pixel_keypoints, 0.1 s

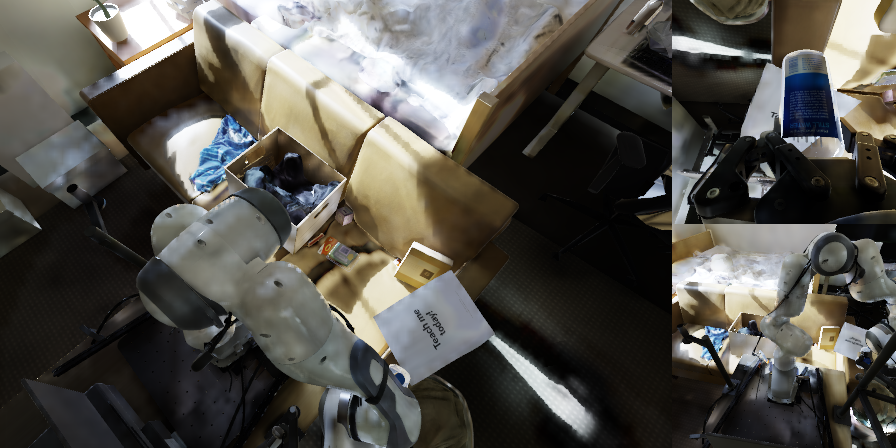R 151 412 867, 43 -7 90, -77 -54 33, 64. Camera 1056, 0 -45 -89

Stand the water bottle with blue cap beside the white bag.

R543772567561743570548728552
